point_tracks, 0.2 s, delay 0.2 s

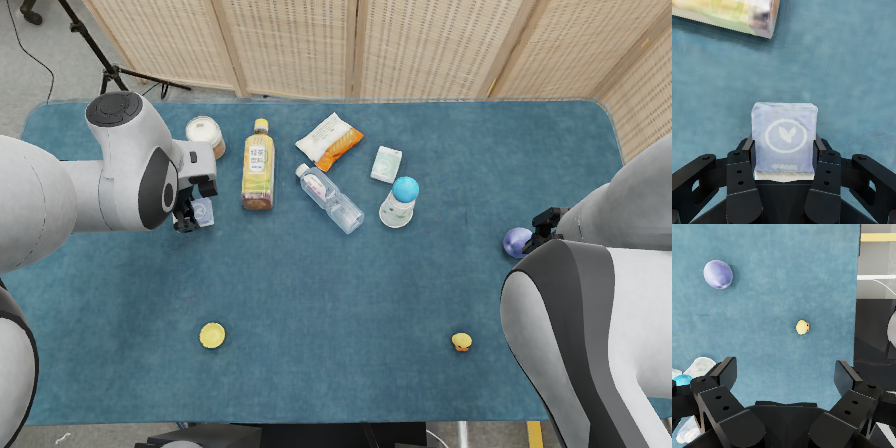R 258 78 552, 2 37 93, -7 93 -36, 85. L -286 -22 838, -2 38 92, 24 90 -37, 45. Camera 842, 1 -37 -93
0: (582.0, 257.3, 0.441)
1: (530.2, 246.1, 0.571)
2: (538.1, 325.3, 0.533)
10: (170.4, 184.4, 0.727)
11: (193.2, 227.6, 0.826)
12: (189.3, 198.5, 0.850)

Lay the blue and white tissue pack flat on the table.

10: (200.1, 198.3, 0.715)
11: (217.2, 230.8, 0.822)
12: (217.6, 219.1, 0.831)
